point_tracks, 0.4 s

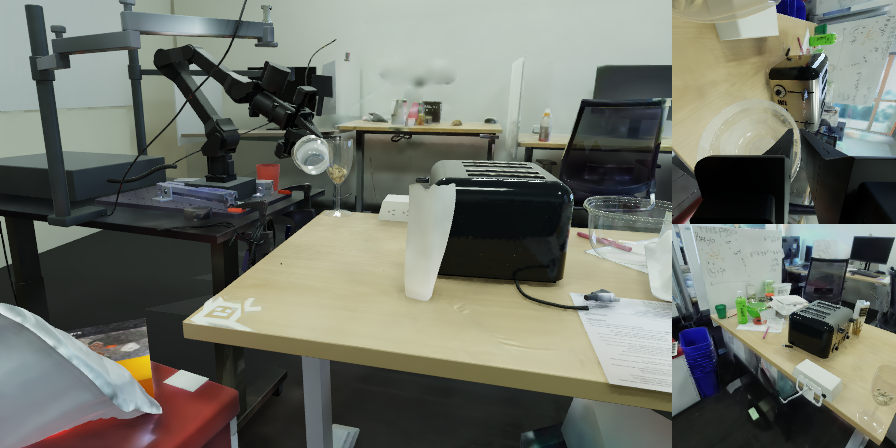R -45 -210 1190, 78 55 -32, 38 -80 -46, 4. Camera 338, 0 -96 -27
0: (281.0, 114.3, 1.228)
1: (315.7, 141.9, 1.196)
2: (319.2, 133.2, 1.185)

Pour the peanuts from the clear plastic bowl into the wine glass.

0: (281.4, 129.0, 1.209)
1: (313.8, 162.0, 1.183)
2: (313.4, 157.7, 1.164)
